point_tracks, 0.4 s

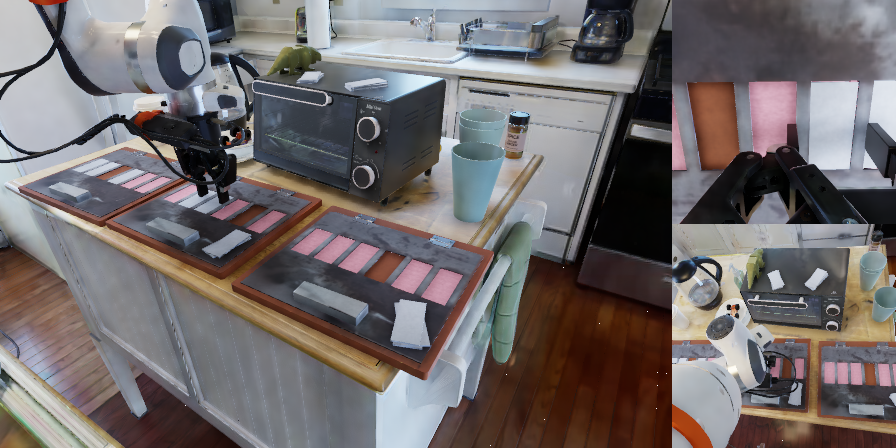R -240 -57 824, 3 85 53, -84 -27 48, 54. Camera 410, -3 -85 -52
0: (200.5, 136.0, 0.760)
1: (226.5, 199.2, 0.806)
2: (200.1, 190.3, 0.841)

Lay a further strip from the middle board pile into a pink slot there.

0: (201.7, 135.9, 0.682)
1: (230.4, 206.2, 0.726)
2: (201.7, 196.6, 0.762)
